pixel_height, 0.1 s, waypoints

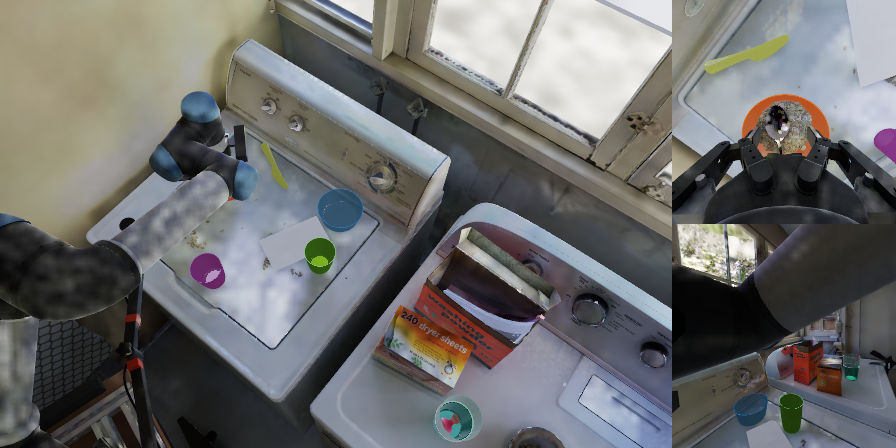R -296 1142 726, -1 100 0, 14 0 -99, 72. Camera 1227, 0 89 46, 100 0 0

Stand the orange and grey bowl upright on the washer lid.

R221184053500500499513
